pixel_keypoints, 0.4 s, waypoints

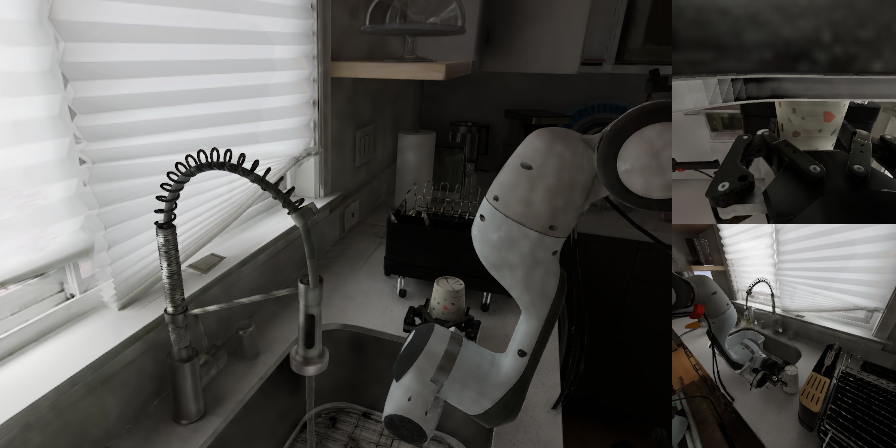R 236 174 947, 40 -38 83, -92 -15 37, 75. Camera 557, 0 -93 -36

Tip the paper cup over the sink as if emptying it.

R599673499636630498587615501
